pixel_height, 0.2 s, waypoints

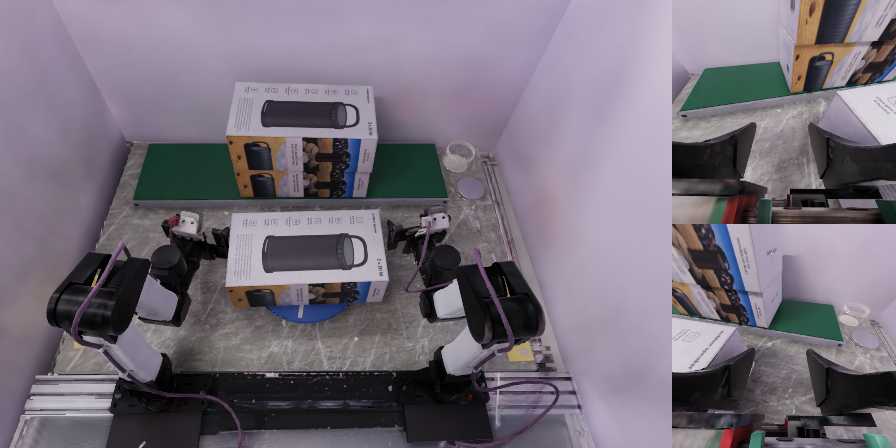R 213 824 562, -24 -4 97, 97 -2 24, 84. L -275 857 548, 17 6 98, 98 -1 -17, 84. Camera 956, 4 83 55, 100 -5 0

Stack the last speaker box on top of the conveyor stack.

R405221130499498500501 L209227099500500500501
